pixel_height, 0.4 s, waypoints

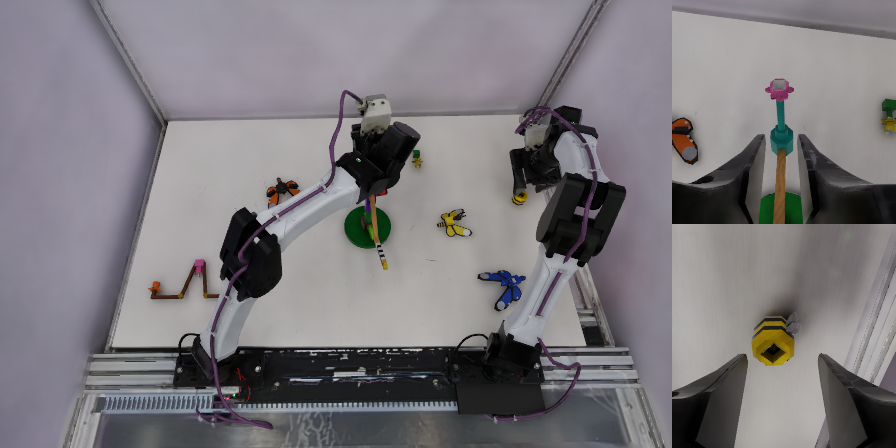R 474 912 595, -1 96 29, 99 -2 10, 55. L 42 746 612, -18 37 91, 98 2 19, 24. Camera 968, -3 88 48, 100 3 0

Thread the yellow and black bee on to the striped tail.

R520195026497499502501 L364145225500500500499
